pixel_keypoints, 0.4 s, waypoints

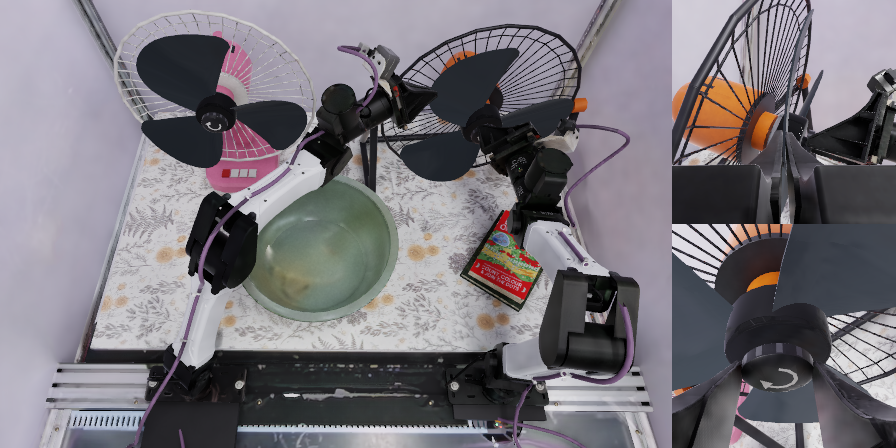R 323 -186 919, -7 -85 53, 66 35 66, 53. L 177 -248 830, 86 -51 -1, 40 69 -60, 3. Camera 966, -1 -51 -86

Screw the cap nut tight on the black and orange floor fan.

R669436502651362515655375489 L539358507596319512592311508
